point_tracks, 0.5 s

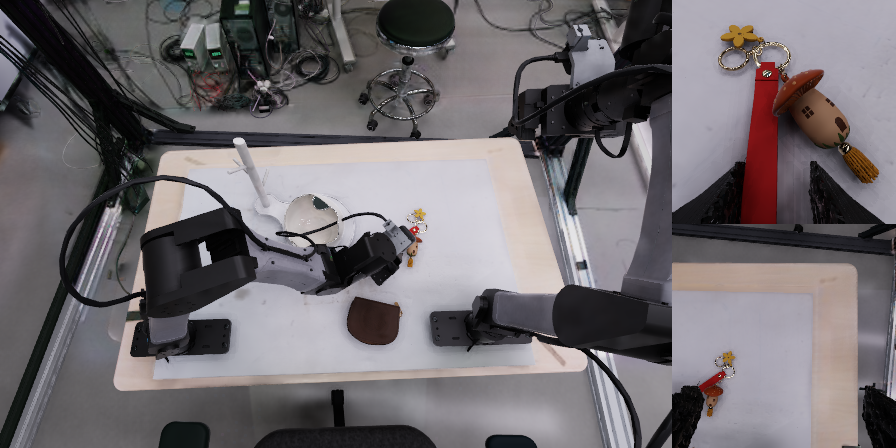R 329 -158 525, -1 -7 100, 100 -3 0, 94. L 132 60 762, 63 -16 76, 59 74 -33, 38. Camera 737, -1 -40 -92
0: (605.2, 102.1, 0.405)
1: (507.5, 125.7, 0.524)
2: (579.0, 123.4, 0.525)
10: (363.7, 263.1, 0.671)
11: (401.3, 259.9, 0.753)
12: (385.0, 240.6, 0.772)

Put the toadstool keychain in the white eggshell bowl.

10: (363.6, 260.4, 0.677)
11: (395.6, 252.8, 0.765)
12: (387.4, 243.3, 0.775)
